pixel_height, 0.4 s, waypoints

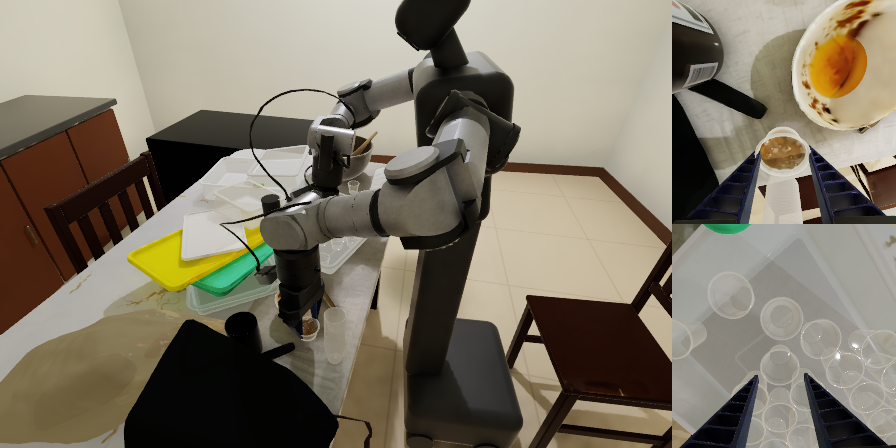R -41 645 935, -15 99 -5, -37 -1 93, 51. L -65 653 557, 1 100 1, 52 -1 85, 52. Camera 707, 0 56 83, 100 0 0

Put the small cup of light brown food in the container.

R332207088508457490506 L308290115500466502497
